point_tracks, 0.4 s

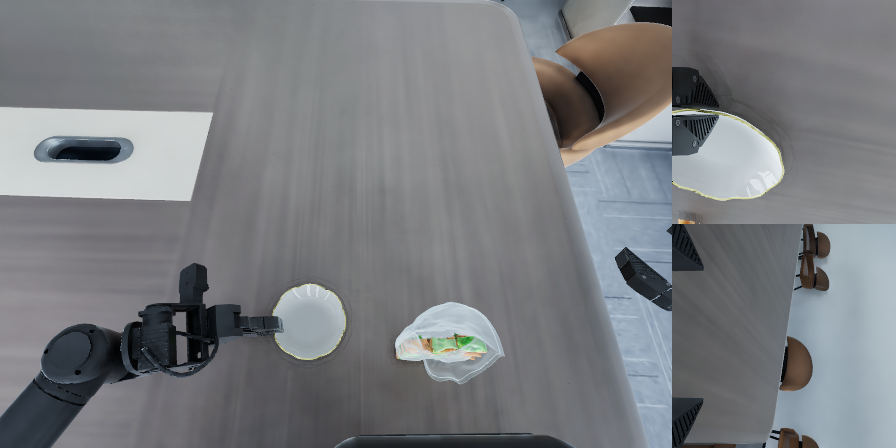R 488 12 540, -40 -69 60, 91 -37 18, 108. L -126 216 700, 56 25 79, 81 -39 -44, 6. Camera 756, 0 -43 -90
0: (717.8, 291.6, 0.468)
1: (607.0, 246.4, 0.529)
2: (666.1, 216.9, 0.552)
10: (229.8, 326.1, 0.605)
11: (280.6, 325.1, 0.694)
12: (271.7, 328.3, 0.706)

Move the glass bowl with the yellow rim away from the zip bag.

10: (234.2, 285.7, 0.612)
11: (281.8, 282.8, 0.708)
12: (275.4, 287.1, 0.716)
